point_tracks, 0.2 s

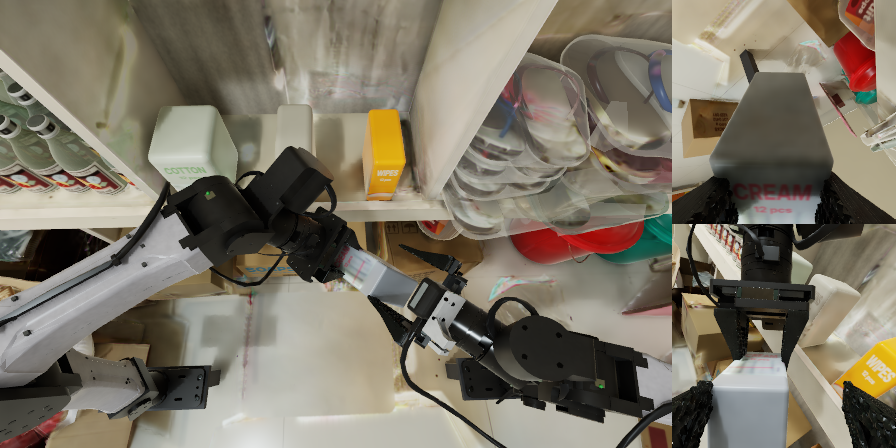R 80 74 433, -76 -49 42, 51 -86 -7, 86. L 24 60 496, 66 39 64, 51 -86 -1, 44. Camera 1038, 1 -40 -92
0: (470.2, 327.9, 0.383)
1: (372.1, 306.1, 0.437)
2: (410.6, 243.9, 0.430)
10: (296.3, 233.7, 0.419)
11: (360.2, 243.6, 0.496)
12: (340.4, 276.6, 0.496)

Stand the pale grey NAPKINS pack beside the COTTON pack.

0: (466.4, 329.1, 0.399)
1: (375.0, 308.5, 0.464)
2: (409.7, 249.6, 0.455)
10: (290.3, 231.2, 0.397)
11: (354.3, 252.3, 0.470)
12: (347.9, 263.2, 0.471)
